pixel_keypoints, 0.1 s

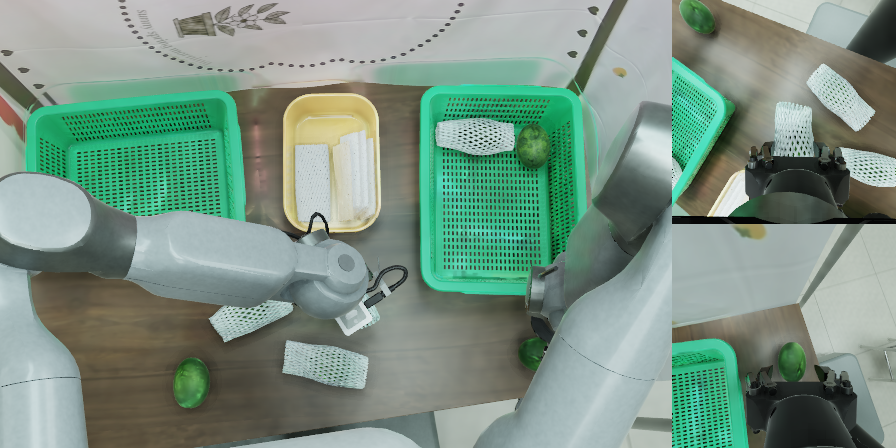R 337 196 1222, 15 35 92, -15 93 -33, 71. L 10 107 1235, 10 16 98, -83 56 -1, 64. Camera 1325, 0 -22 -98

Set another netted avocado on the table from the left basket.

R719664517713641517709737515 L497594519488619517522586517
